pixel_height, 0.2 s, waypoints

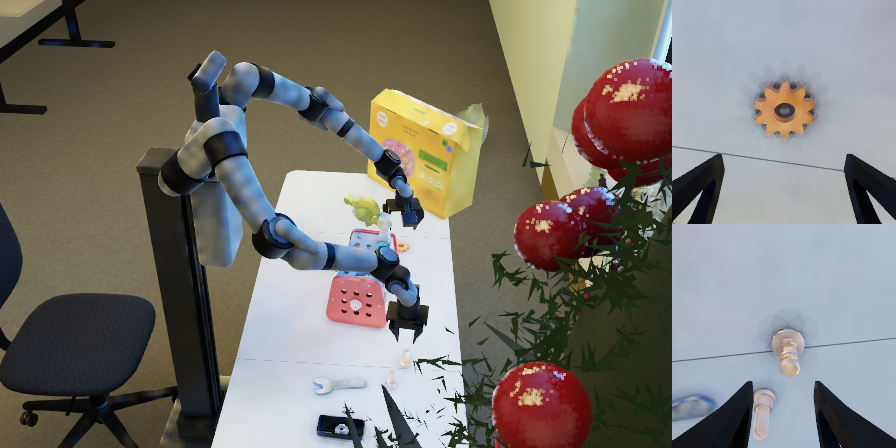R 179 1251 1311, 1 100 1, 98 -1 -20, 38. L 210 1264 1828, -1 100 1, -99 -1 -11, 76. Camera 1342, 0 56 83, 100 0 0

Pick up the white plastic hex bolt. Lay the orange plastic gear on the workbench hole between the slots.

R406338092501500500502 L402233060500501499502
